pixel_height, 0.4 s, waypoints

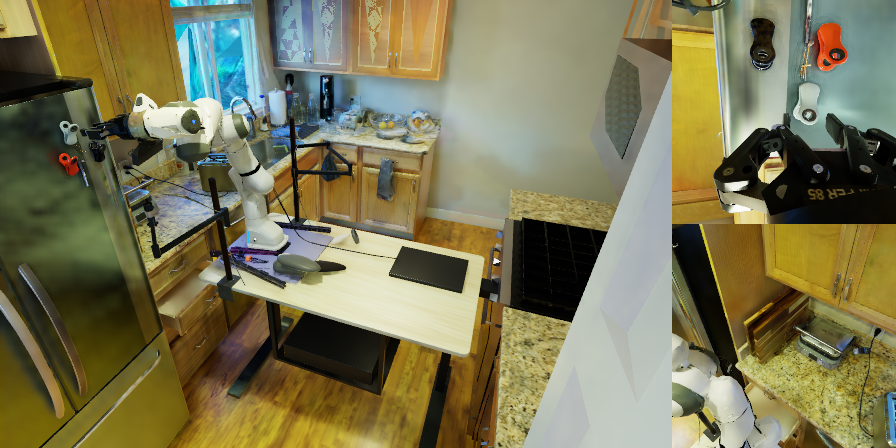R -733 361 1183, -97 13 20, -19 3 -98, 45. Camera 1090, 0 50 86, 100 0 0

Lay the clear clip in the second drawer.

R086132726497502501501
